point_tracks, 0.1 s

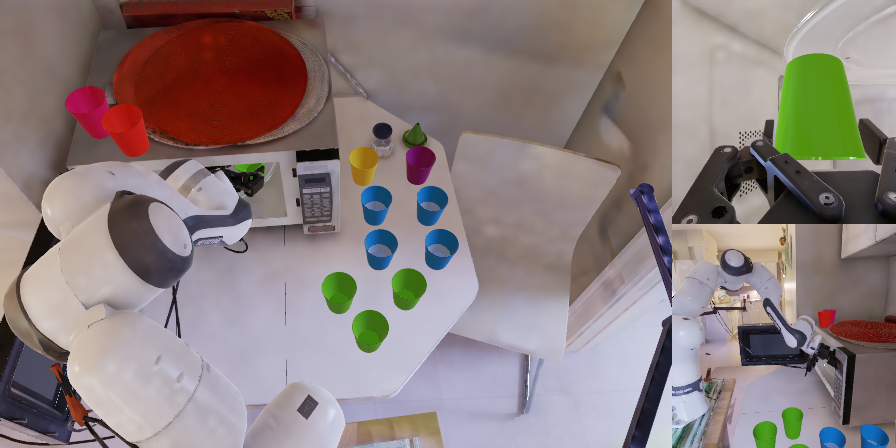R -206 -141 1209, 40 -48 78, -90 -36 24, 73. Camera 1093, 0 -55 -84
0: (219.2, 185.5, 1.115)
1: (265.7, 170.5, 1.198)
2: (231.5, 157.4, 1.220)

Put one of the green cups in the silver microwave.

0: (218.3, 182.6, 1.132)
1: (256.1, 165.6, 1.222)
2: (236.4, 158.7, 1.234)
